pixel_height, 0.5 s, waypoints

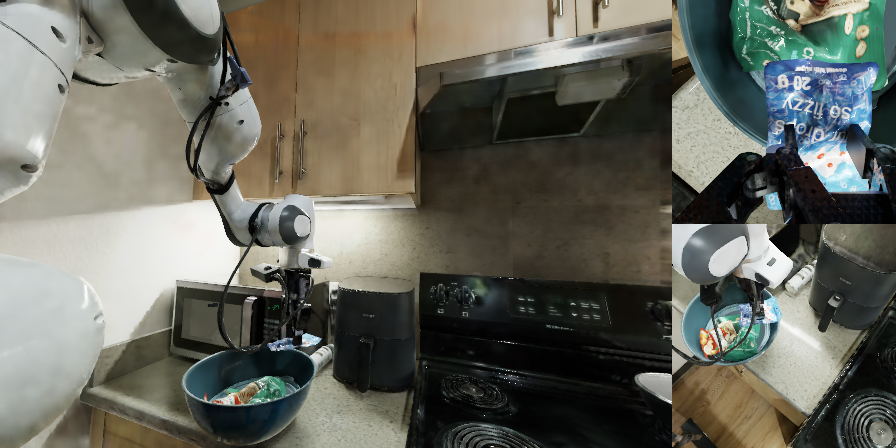R -96 231 679, 0 100 0, -50 0 86, 42. Camera 428, 0 -7 100, 100 -3 0

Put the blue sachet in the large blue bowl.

R256337190500500500459
